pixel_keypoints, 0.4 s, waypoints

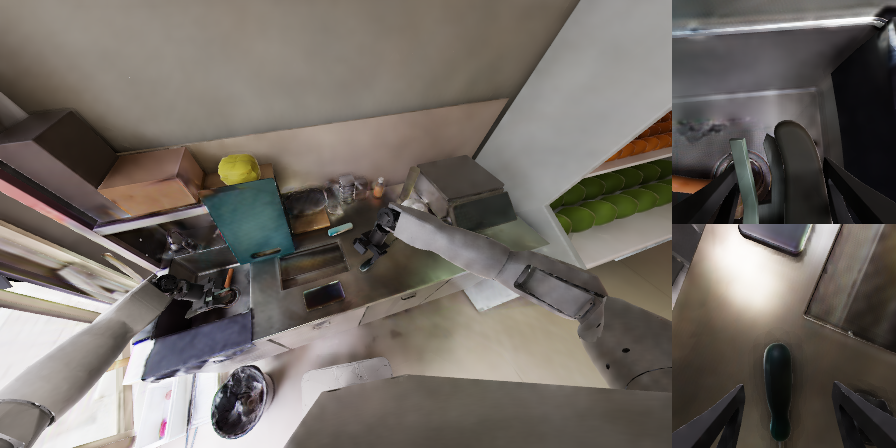R 125 130 771, -29 76 58, -64 -60 48, 64. L -457 295 760, 48 46 75, 21 77 -60, 60. Base. Head -8 52. Camera 778, 0 -61 -79

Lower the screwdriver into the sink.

R544518514543559522526537526 L366607591391622603392608568 B500500500
